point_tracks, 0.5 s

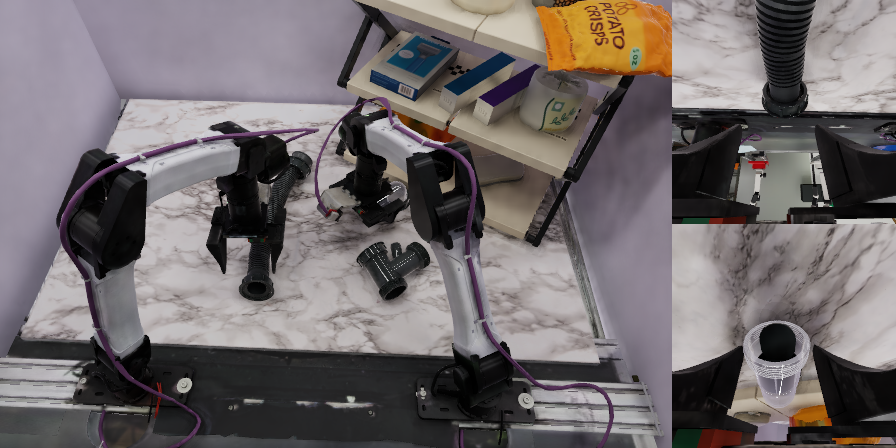R 89 -36 1084, -4 65 76, -63 -61 48, 86. L -164 76 907, 0 75 66, 100 0 1, 86. Camera 871, 0 -59 -81
0: (381.4, 169.6, 0.993)
1: (391.2, 222.5, 1.059)
2: (359.9, 194.8, 1.109)
10: (241.3, 215.7, 0.828)
11: (277.2, 263.9, 0.908)
12: (221.5, 264.2, 0.907)

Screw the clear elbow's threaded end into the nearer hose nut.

0: (381.9, 168.2, 0.989)
1: (380.3, 211.2, 1.073)
2: (370.9, 202.8, 1.088)
10: (241.4, 215.7, 0.828)
11: (277.3, 263.9, 0.908)
12: (221.5, 264.2, 0.907)
